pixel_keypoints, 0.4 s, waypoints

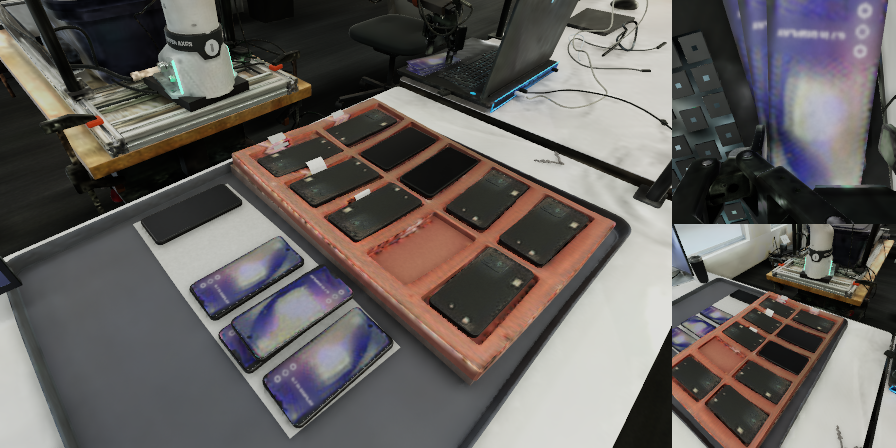R 297 -482 1111, -2 73 69, -50 -60 62, 80. Camera 466, 2 -72 -69

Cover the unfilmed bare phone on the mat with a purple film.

R610185499610260505592247493
